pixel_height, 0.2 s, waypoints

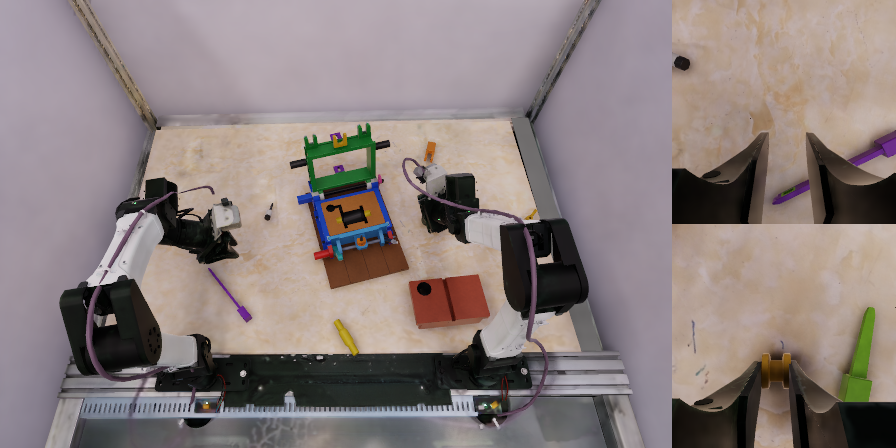R 210 926 543, -29 71 64, 90 -3 44, 19. L -258 828 412, 73 65 20, 26 1 -97, 28. Camera 945, -3 87 49, 100 3 0

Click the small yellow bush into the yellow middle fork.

R428216027500500500481 L235248117500500500501
